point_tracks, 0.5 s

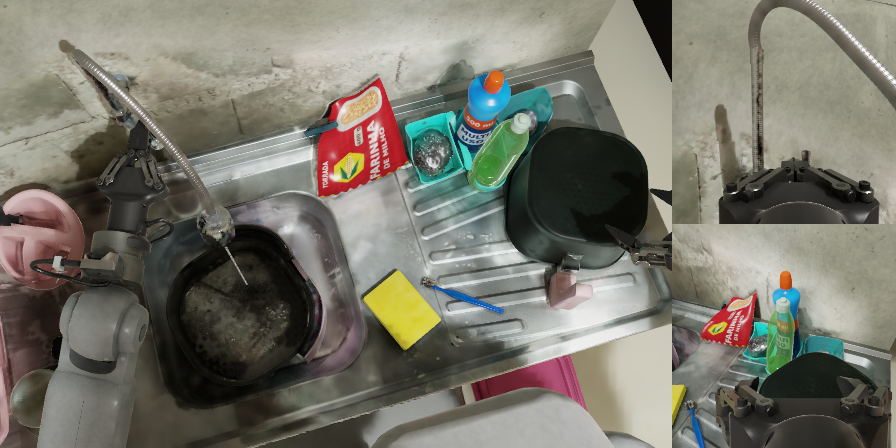R 429 -21 1016, -48 -44 76, 80 -59 16, 89. L -262 -148 953, 7 -96 25, 100 7 -2, 0. Camera 1238, 0 -29 -96
0: (703.4, 248.0, 0.925)
1: (603.4, 231.5, 1.008)
2: (658.2, 187.7, 1.025)
10: (130.8, 199.9, 0.922)
11: (151.3, 116.3, 0.953)
12: (136.7, 115.3, 0.953)

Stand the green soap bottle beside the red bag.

0: (622.1, 206.5, 1.001)
1: (533.8, 192.8, 1.078)
2: (585.0, 152.1, 1.097)
10: (107.6, 252.0, 0.907)
11: (130.2, 165.6, 0.938)
12: (115.5, 164.4, 0.939)
